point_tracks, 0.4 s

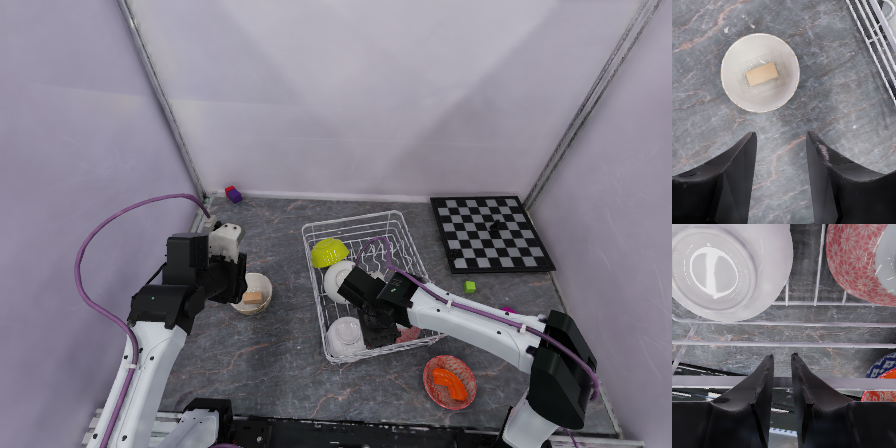R 87 269 783, -7 43 90, 98 -16 15, 15. L -219 129 748, 19 -9 98, 97 19 -17, 36. Camera 885, 0 -65 -76
0: (384.3, 334.2, 0.676)
1: (366.7, 343.3, 0.781)
2: (381.1, 340.1, 0.786)
10: (205.0, 299.7, 0.630)
11: (247.7, 285.8, 0.743)
12: (224.2, 280.2, 0.752)

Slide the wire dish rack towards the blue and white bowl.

0: (389.9, 330.1, 0.668)
1: (376.0, 345.6, 0.768)
2: (391.4, 341.9, 0.772)
10: (205.0, 299.7, 0.631)
11: (247.6, 285.7, 0.743)
12: (224.3, 280.2, 0.753)
